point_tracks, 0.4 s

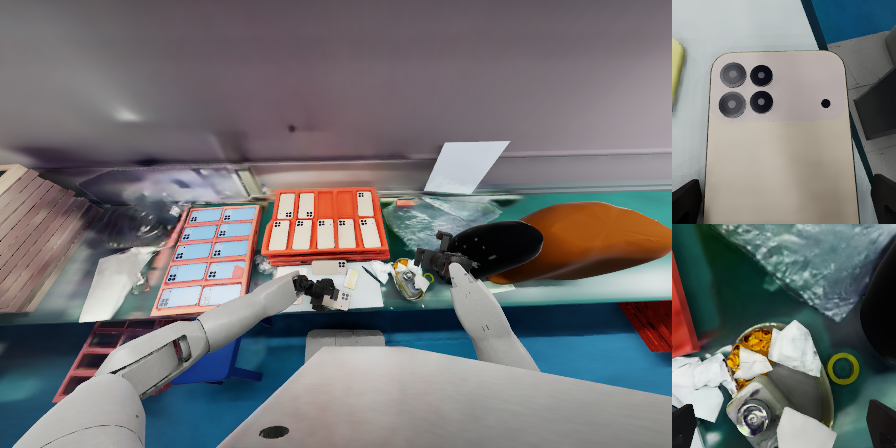R 356 132 720, 12 5 99, 96 23 -13, 89. L -21 337 853, 60 52 60, -24 84 -49, 89. Base. Head 0 60. Camera 928, 0 -51 -86
0: (442.8, 263.5, 0.601)
1: (414.5, 255.0, 0.727)
2: (443.9, 262.2, 0.712)
10: (313.7, 289.9, 0.781)
11: (328.3, 311.0, 0.827)
12: (334.4, 286.1, 0.880)
base: (0.000, 0.000, 0.000)
head: (0.000, 1.046)

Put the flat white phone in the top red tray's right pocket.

10: (313.9, 289.5, 0.782)
11: (329.3, 307.2, 0.835)
12: (333.9, 288.4, 0.874)
